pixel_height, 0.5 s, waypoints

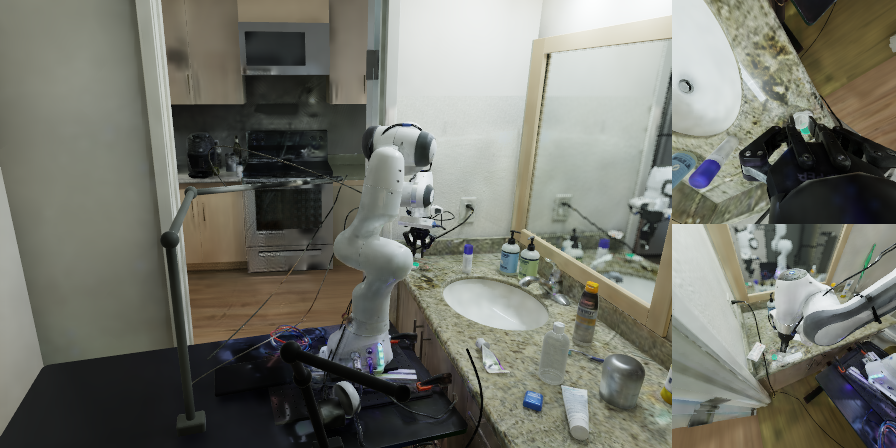R 338 660 1699, 1 100 2, -88 1 47, 29. Camera 744, 0 30 95, 100 0 0

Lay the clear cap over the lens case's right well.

R417259054497500501472
